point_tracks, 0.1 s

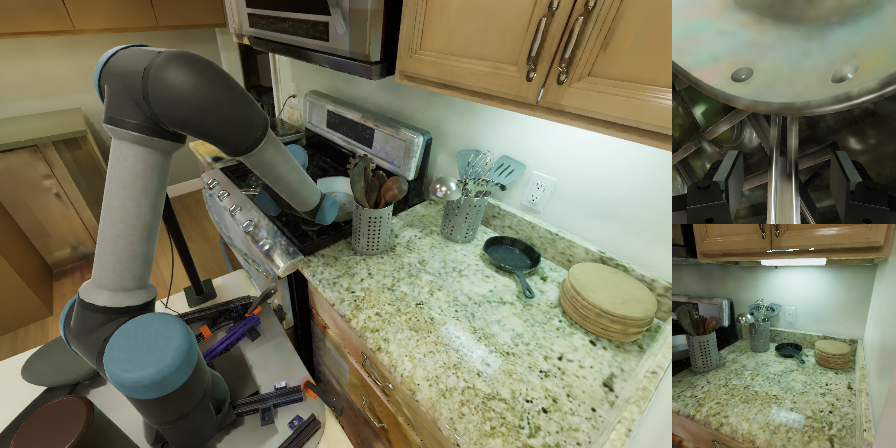R -164 -99 1105, -18 28 94, -5 95 -30, 45. Camera 664, 0 -80 -59
0: (291.7, 182.7, 0.992)
1: (291.1, 188.0, 1.115)
2: (289.4, 204.9, 1.095)

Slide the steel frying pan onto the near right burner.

0: (292.3, 182.3, 0.996)
1: (291.7, 187.6, 1.119)
2: (290.1, 204.4, 1.100)
